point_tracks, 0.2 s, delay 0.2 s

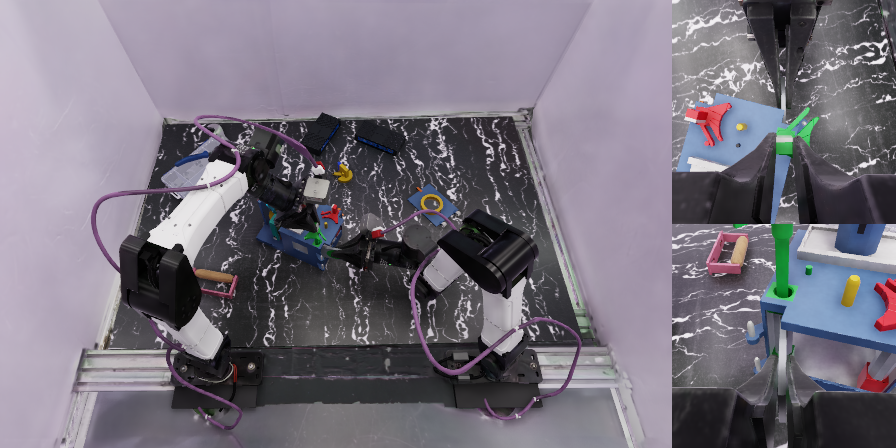R 2 63 966, -98 -16 12, 20 -85 48, 5. L -45 1 875, 79 44 43, -21 85 -49, 11. Camera 962, -1 -50 -87
0: (387.5, 259.5, 0.951)
1: (335.7, 255.6, 0.960)
2: (337.7, 246.3, 0.972)
10: (266.6, 198.1, 0.823)
11: (313.2, 230.7, 0.867)
12: (316.6, 218.4, 0.882)

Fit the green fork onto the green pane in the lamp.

0: (387.6, 259.6, 0.951)
1: (336.0, 254.7, 0.961)
2: (337.6, 247.2, 0.971)
10: (266.9, 199.4, 0.826)
11: (313.8, 229.5, 0.875)
12: (316.0, 221.6, 0.884)
